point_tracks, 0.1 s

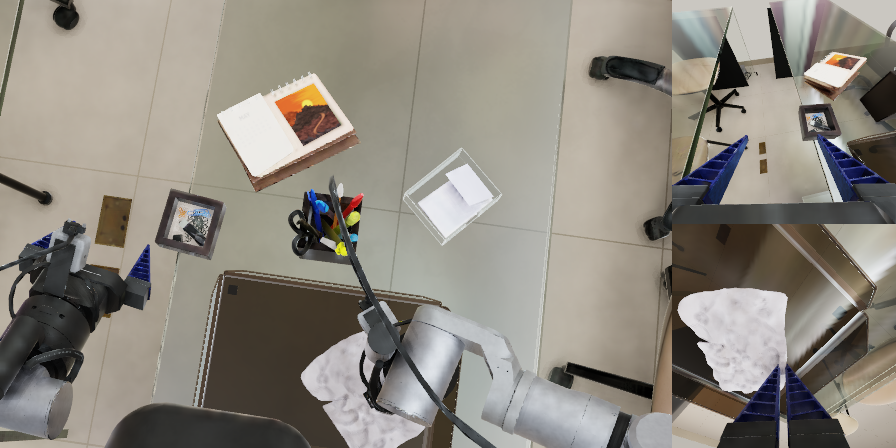R 100 223 1315, -4 20 98, 86 -49 14, 9. L -303 19 1271, 23 -66 72, 95 30 -3, 103. Camera 1359, 1 -19 -98
0: (419.2, 382.1, 1.197)
1: (399.2, 391.0, 1.313)
2: (417.2, 380.2, 1.317)
10: (69.7, 303.0, 1.185)
11: (152.6, 252.6, 1.269)
12: (65.1, 224.6, 1.273)

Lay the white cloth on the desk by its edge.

0: (419.0, 382.0, 1.196)
1: (401.8, 389.2, 1.312)
2: (414.2, 381.8, 1.314)
